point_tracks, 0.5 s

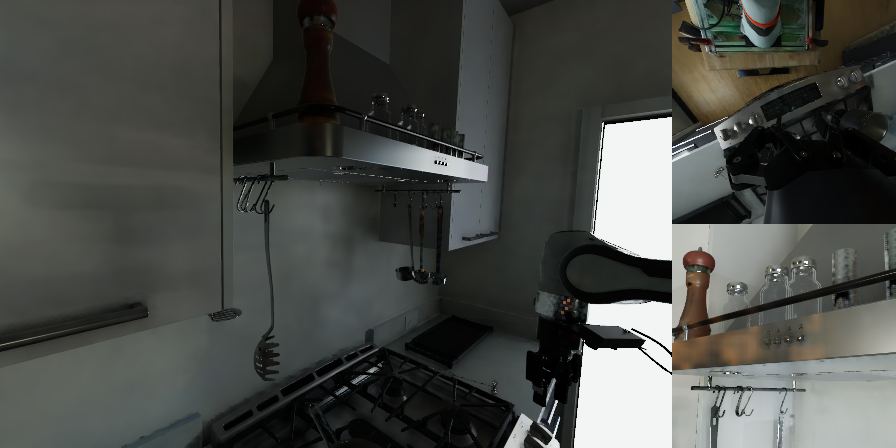R 436 359 600, -15 99 -4, -91 -15 -38, 63. Camera 693, 2 -100 -9
0: (557.0, 341.2, 0.605)
1: (562.5, 398.9, 0.616)
2: (536.6, 402.0, 0.584)

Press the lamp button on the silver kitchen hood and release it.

0: (574.5, 287.6, 0.547)
1: (540.8, 337.2, 0.588)
2: (535.5, 337.4, 0.578)
